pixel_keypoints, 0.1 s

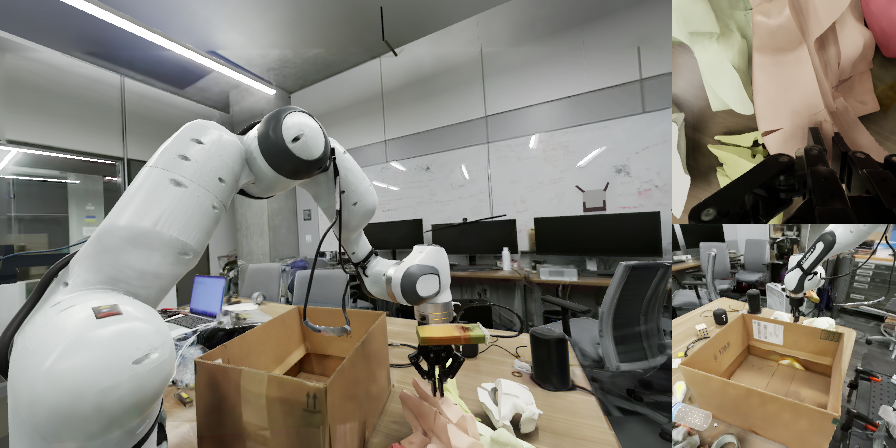R 242 399 662, 7 100 -3, -100 7 -1, 8. Camera 538, -6 -100 3

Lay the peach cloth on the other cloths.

R598678514606753515597753515
